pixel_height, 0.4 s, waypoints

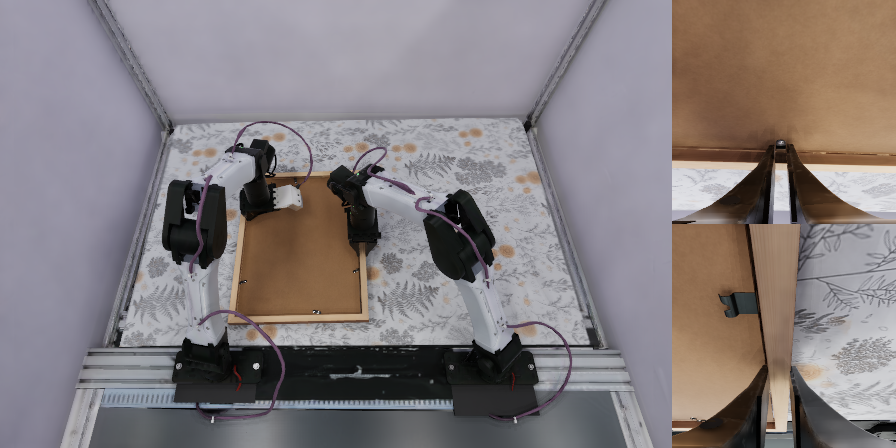R 50 929 443, 2 100 -3, 100 -2 2, 15. L -249 938 554, -2 100 0, 11 1 -99, 7. Camera 959, -2 87 49, 100 2 0

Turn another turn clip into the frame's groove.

R360248024502497503485 L250215023500494499493
